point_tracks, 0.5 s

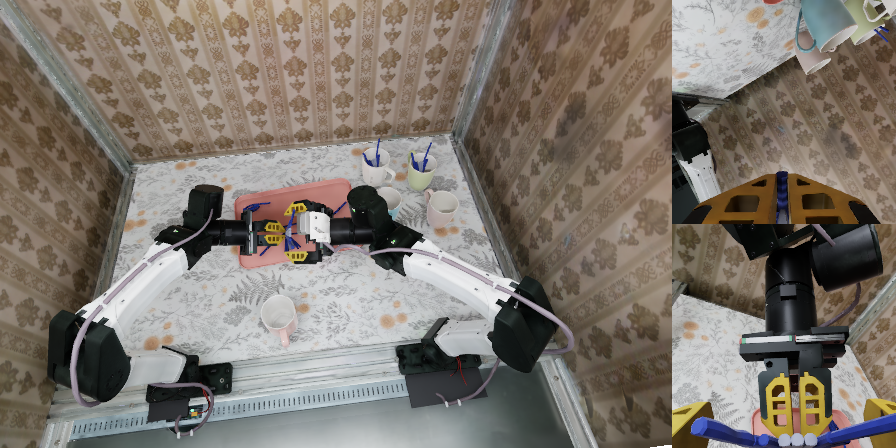R -97 20 779, -97 4 22, -1 -99 12, 75. L -128 23 860, 88 3 47, 0 -100 7, 3. Camera 961, -2 -54 -84
0: (346.0, 231.4, 0.752)
1: (290.0, 255.9, 0.773)
2: (290.1, 211.2, 0.785)
10: (228.4, 232.9, 0.804)
11: (281.0, 228.8, 0.861)
12: (281.0, 238.7, 0.860)

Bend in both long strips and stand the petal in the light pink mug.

0: (347.0, 231.0, 0.746)
1: (290.1, 255.2, 0.766)
2: (290.6, 210.4, 0.777)
10: (228.4, 232.9, 0.804)
11: (281.1, 229.4, 0.861)
12: (281.0, 238.0, 0.860)
